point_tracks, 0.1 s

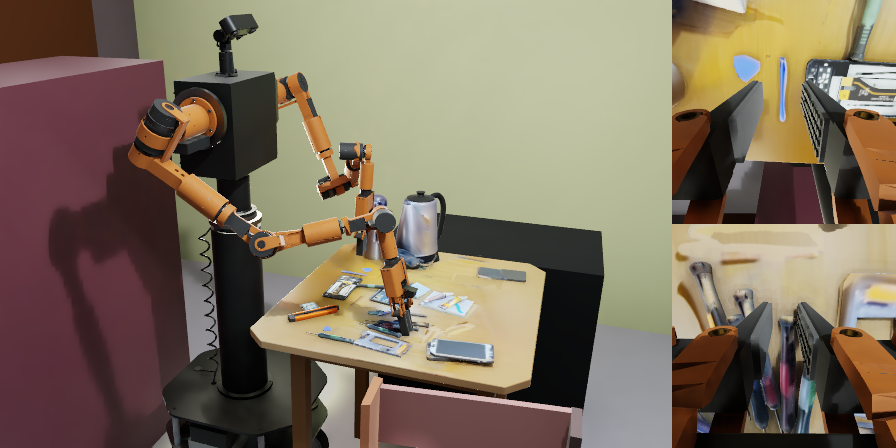R 193 285 1759, 23 95 22, -46 31 -83, 19. L 83 82 2096, -5 93 36, -35 32 -88, 29. Camera 890, 0 -94 -34
0: (397.5, 287.6, 1.732)
1: (409.4, 325.1, 1.775)
2: (404.1, 331.5, 1.743)
10: (363.9, 214.6, 2.052)
11: (359.2, 251.9, 2.074)
12: (363.9, 246.4, 2.117)

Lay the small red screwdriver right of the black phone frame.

0: (396.9, 287.4, 1.733)
1: (408.8, 324.8, 1.777)
2: (403.2, 331.4, 1.743)
10: (363.9, 214.6, 2.052)
11: (359.1, 251.9, 2.074)
12: (364.0, 246.3, 2.118)
